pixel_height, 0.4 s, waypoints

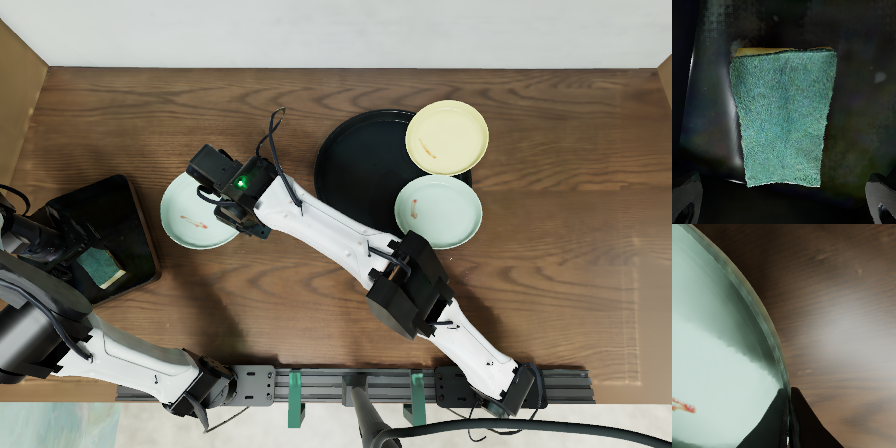R -178 690 242, -28 95 11, 87 30 -38, 3. L -495 710 168, 5 100 -3, 71 -2 71, 77. Camera 787, 0 95 32, 100 0 0

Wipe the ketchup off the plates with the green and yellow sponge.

R245222097500500500497 L081259089502498503501
